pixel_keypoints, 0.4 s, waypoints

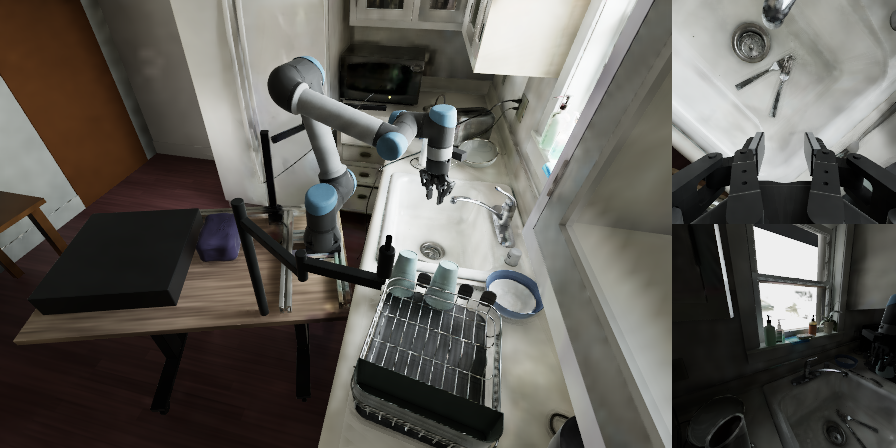R 336 -92 1114, 10 78 61, 56 46 -68, 36. Camera 877, 0 -76 -66

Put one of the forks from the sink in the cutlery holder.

R591455541582490540588501547
